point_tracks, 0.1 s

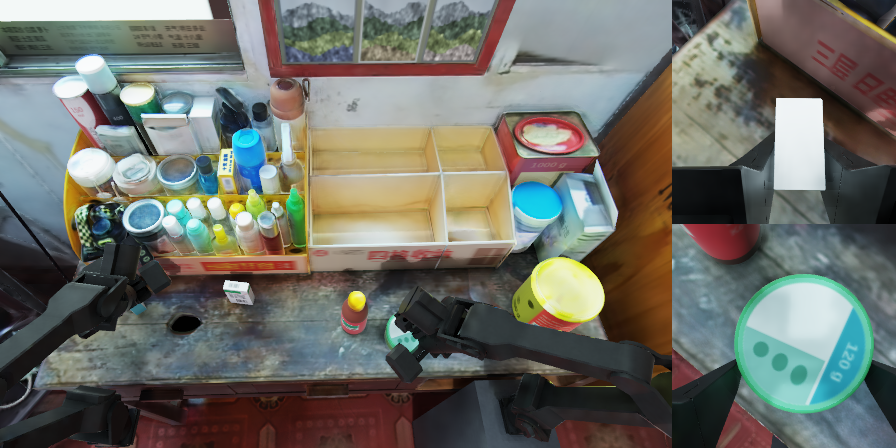R 163 241 817, -24 30 92, 74 -56 38, 81. L -452 156 846, -35 11 93, 77 -54 35, 20. Camera 860, 1 -54 -84
0: (442.1, 337.1, 0.707)
1: (397.3, 355.9, 0.798)
2: (429.6, 323.4, 0.836)
10: (117.5, 300.1, 0.734)
11: (135.9, 290.7, 0.853)
12: (118.1, 301.9, 0.839)

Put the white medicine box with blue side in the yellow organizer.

0: (442.1, 337.3, 0.706)
1: (398.5, 354.9, 0.799)
2: (428.4, 324.6, 0.835)
10: (117.6, 300.0, 0.734)
11: (134.3, 291.7, 0.852)
12: (120.1, 300.6, 0.840)
